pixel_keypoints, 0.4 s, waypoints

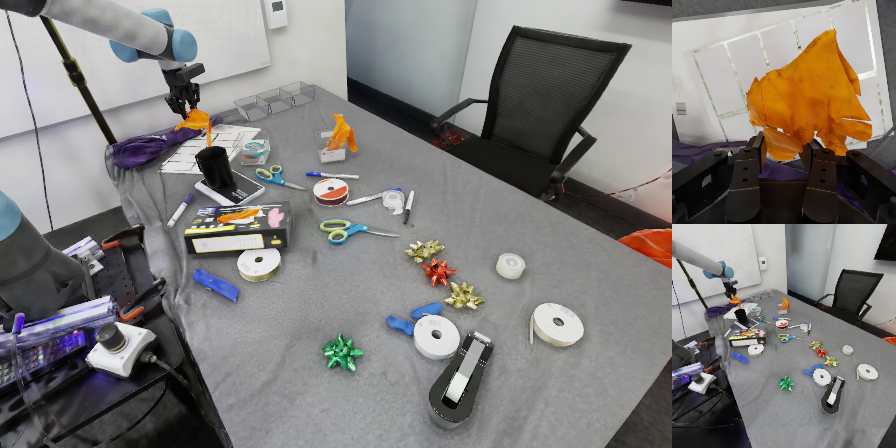R -488 -368 1156, 5 73 68, -41 63 -66, 30. Camera 617, -5 -73 -68

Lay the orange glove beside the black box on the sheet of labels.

R351319552365367539362370557
